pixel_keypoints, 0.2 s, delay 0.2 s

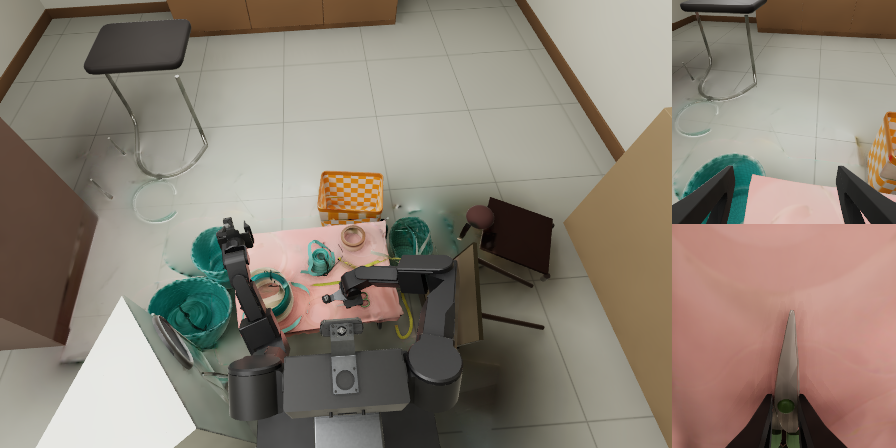R 56 297 1438, 3 55 83, -26 -80 54, 16. L -342 7 1284, -22 -62 75, 97 -21 11, 63. Camera 1383, -3 -54 -84

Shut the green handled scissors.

R515596495518628488512602503 L401539500413499500386507500
